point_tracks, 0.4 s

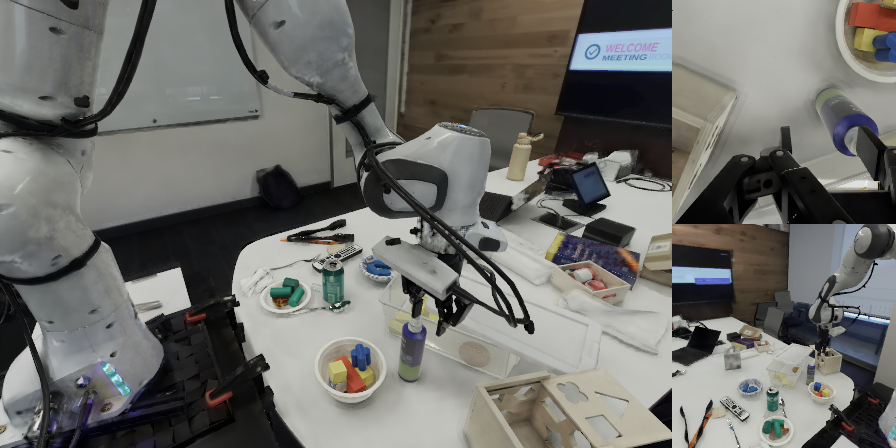R 169 178 596, -1 90 44, -60 -36 71, 52. Camera 652, -2 -89 -46
0: (438.2, 266.1, 0.543)
1: (445.0, 333.0, 0.570)
2: (413.3, 310.4, 0.622)

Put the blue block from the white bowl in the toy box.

0: (367.8, 283.1, 0.620)
1: (381.0, 338.0, 0.655)
2: (352.3, 322.4, 0.695)
